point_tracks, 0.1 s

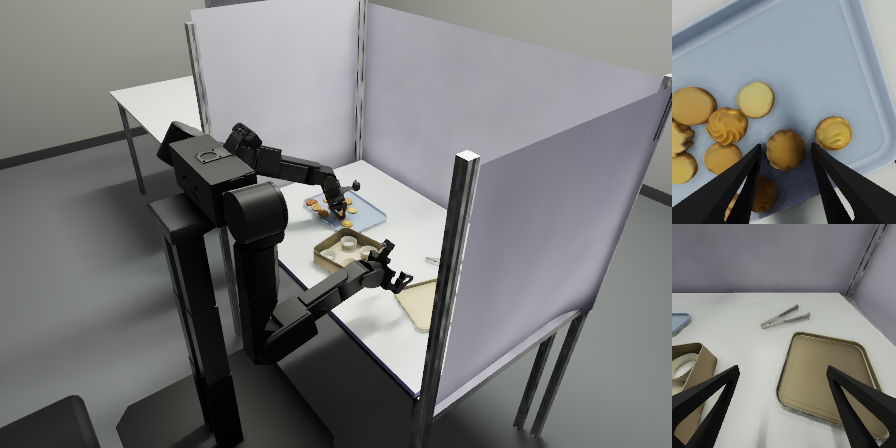R 191 139 1513, 76 -2 65, 59 46 -67, 99. L 17 -44 1921, 28 77 58, 20 54 -82, 55. Camera 1075, 0 -83 -56
0: (370.8, 273.1, 1.434)
1: (385.9, 259.8, 1.552)
2: (412.3, 280.3, 1.473)
10: (331.4, 187.6, 1.851)
11: (342.4, 217.8, 1.890)
12: (338.3, 207.7, 1.951)

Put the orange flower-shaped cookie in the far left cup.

0: (371.4, 273.1, 1.432)
1: (386.6, 259.8, 1.551)
2: (413.0, 280.3, 1.471)
10: (331.3, 190.0, 1.855)
11: (341.7, 220.3, 1.894)
12: (337.9, 209.7, 1.956)
